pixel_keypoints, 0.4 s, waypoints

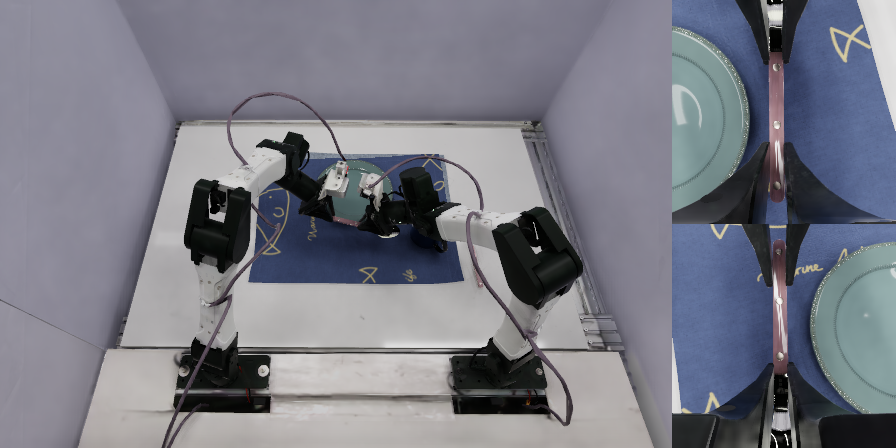R 64 -1 1013, -86 5 51, 26 -82 51, 12. L -13 -22 1018, 76 50 41, -26 82 -51, 12. Camera 960, 0 -51 -86

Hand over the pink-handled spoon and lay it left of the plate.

R570496500525505503526495497 L457449500491504490499470509
